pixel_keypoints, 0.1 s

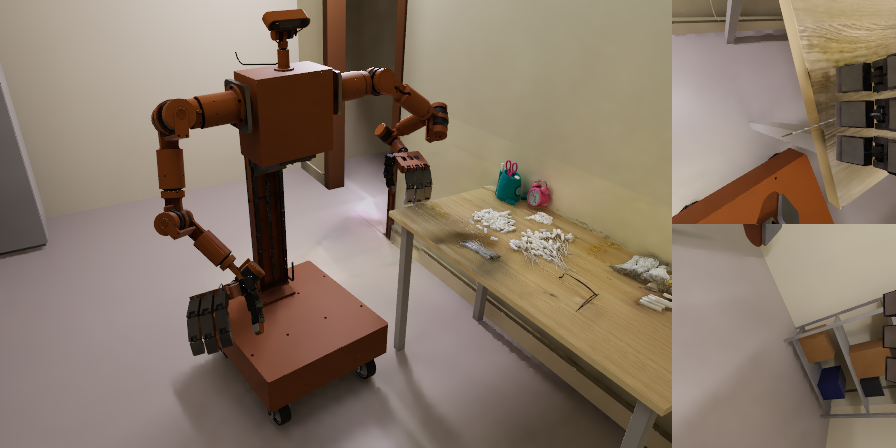R -259 312 1471, 46 89 4, 71 -39 59, 114, tips -129 -30 147, -226 -162 111, -205 -196 107, -176 -221 95. L 278 -131 2251, -15 79 59, 84 42 -34, 69, tips -133 54 133, -162 133 127, -138 160 124, -110 184 116. Base. Camera 987, 0 -88 -47

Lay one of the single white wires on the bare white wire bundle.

R389609500389684500427647500t500500500i501500500m501500501 L571415497576457496559450493t500501500i500500501r499501500 B500500500
